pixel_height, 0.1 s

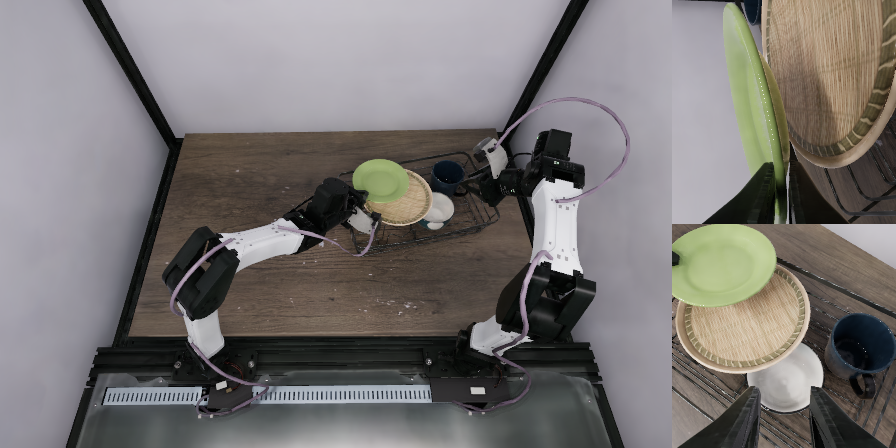R 305 699 532, -53 65 54, 72 0 70, 25. L 60 789 556, 58 43 69, -28 90 -32, 6. Camera 958, -1 86 51, 100 1 0

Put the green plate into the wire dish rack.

R470181259500500500501 L377196176500511498494
